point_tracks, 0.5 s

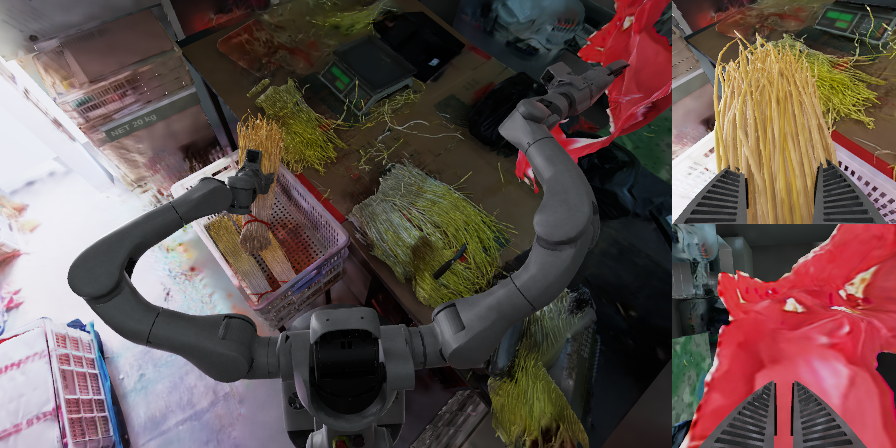R 744 -407 916, 83 -47 28, 5 -44 -90, 16. L -253 -167 1159, -6 -28 96, 98 16 11, 73. Camera 1179, -1 -46 -89
0: (591.5, 85.2, 0.883)
1: (615.2, 74.2, 0.932)
2: (625.8, 62.7, 0.900)
10: (253.8, 179.4, 1.044)
11: (273.6, 176.0, 1.164)
12: (245.4, 171.0, 1.154)

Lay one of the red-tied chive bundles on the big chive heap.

0: (591.5, 85.2, 0.883)
1: (615.5, 73.7, 0.931)
2: (625.3, 63.1, 0.901)
10: (302.2, 166.1, 1.097)
11: (314.1, 163.8, 1.213)
12: (300.6, 156.6, 1.207)
